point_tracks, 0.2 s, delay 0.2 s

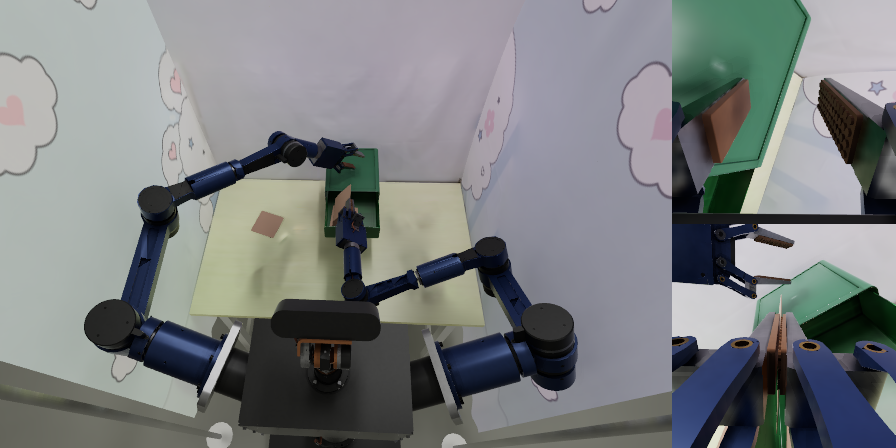R 43 -63 1211, -1 -71 71, 85 37 38, 1. L 68 -214 1300, 69 3 72, 56 -66 -50, 45. Camera 1282, -1 -52 -85
0: (350.9, 231.6, 1.127)
1: (346.9, 202.7, 1.208)
2: (352.4, 205.3, 1.215)
10: (331.2, 154.9, 1.213)
11: (361.7, 153.4, 1.284)
12: (350.5, 167.7, 1.317)

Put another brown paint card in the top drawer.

0: (350.8, 232.8, 1.143)
1: (346.8, 205.3, 1.227)
2: (352.1, 207.9, 1.235)
10: (331.2, 154.9, 1.213)
11: (361.8, 153.4, 1.284)
12: (350.5, 167.7, 1.317)
